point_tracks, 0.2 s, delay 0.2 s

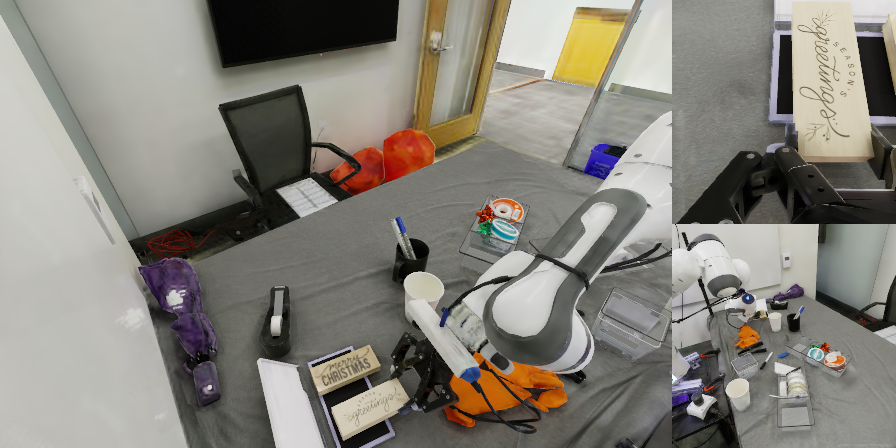R 113 317 599, -62 75 23, -39 -55 74, 51. Camera 660, -3 -79 -61
0: (442.1, 352.6, 0.571)
1: (407.5, 414.1, 0.573)
2: (387.2, 377.8, 0.625)

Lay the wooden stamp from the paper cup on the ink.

0: (437.9, 355.1, 0.579)
1: (397.4, 404.7, 0.595)
2: (388.8, 388.8, 0.618)
